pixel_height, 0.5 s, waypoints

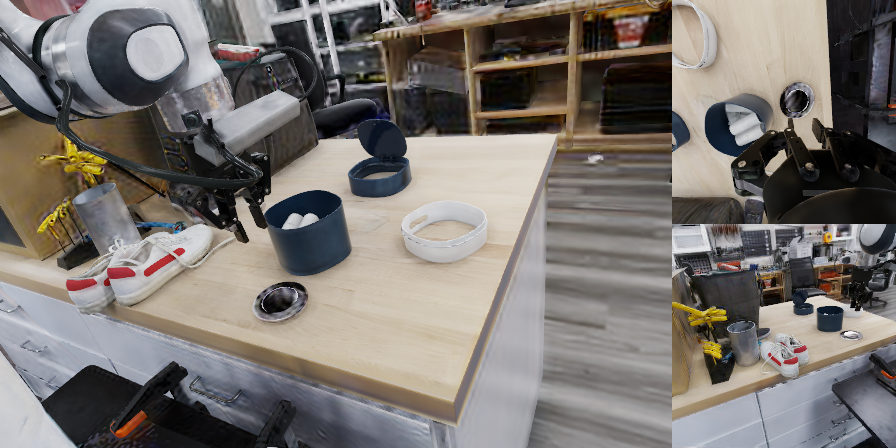R -188 285 574, 6 100 7, -66 9 -75, 34. Camera 431, -10 47 88, 98 21 0

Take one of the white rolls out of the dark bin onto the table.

R265199163497542505508
